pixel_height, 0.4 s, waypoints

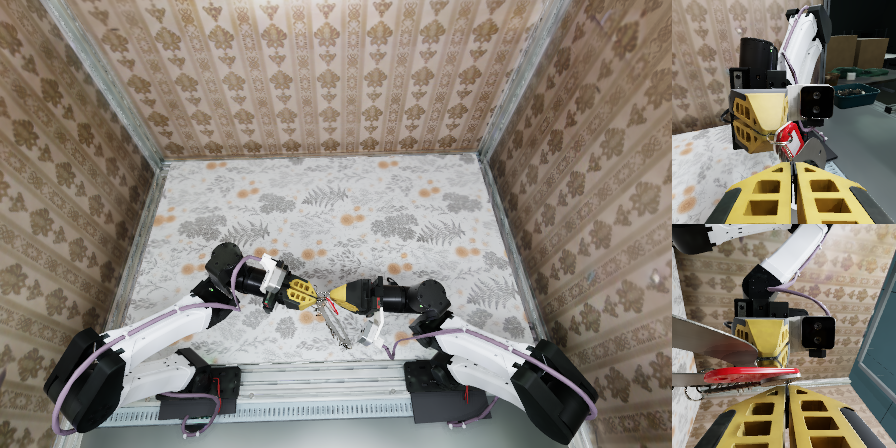R -9 705 270, -98 -20 -1, 20 -97 -11, 2. L -58 713 266, 96 0 -29, -29 2 -96, 2. Camera 973, -1 85 53, 100 1 0

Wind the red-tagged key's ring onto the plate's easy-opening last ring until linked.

R336295265497502500498 L312294259501495499498
